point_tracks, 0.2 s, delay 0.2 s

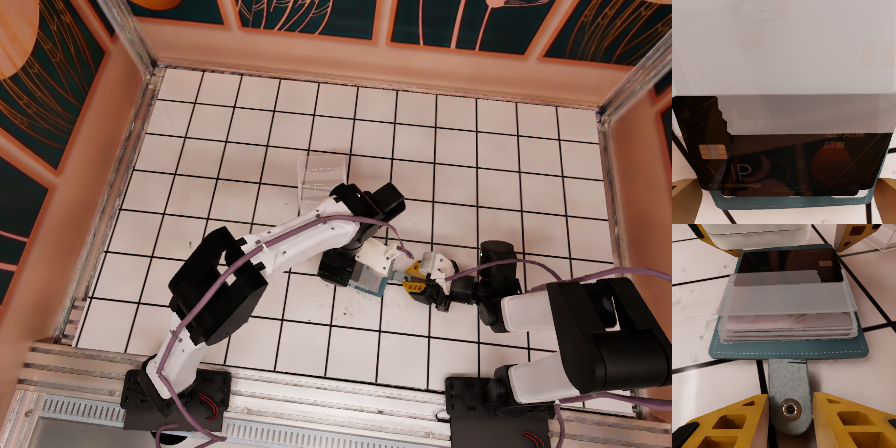R 152 114 870, -86 -11 50, 32 -87 37, 21. L 14 63 875, -7 32 94, -35 88 -33, 85. Camera 868, 1 -36 -93
0: (467.6, 289.7, 0.810)
1: (406.5, 288.0, 0.863)
2: (411.6, 270.1, 0.878)
10: (348.6, 237.5, 0.761)
11: (334.1, 277.3, 0.857)
12: (351.2, 232.2, 0.892)

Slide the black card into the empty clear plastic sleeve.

0: (467.6, 289.8, 0.810)
1: (406.6, 287.5, 0.863)
2: (411.4, 270.6, 0.877)
10: (348.6, 237.7, 0.761)
11: (333.6, 276.7, 0.858)
12: (350.4, 232.8, 0.891)
